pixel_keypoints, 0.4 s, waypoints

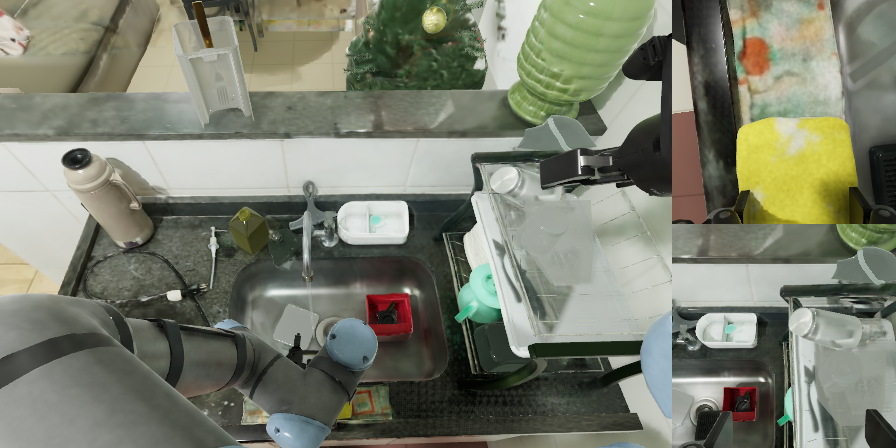R 297 -53 463, 0 7 100, 100 -2 1, 88. L -22 366 798, -15 62 77, 8 -77 63, 64. Camera 901, 1 -55 -84

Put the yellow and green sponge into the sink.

R827398500700436500784434500 L490697502483711486482742518
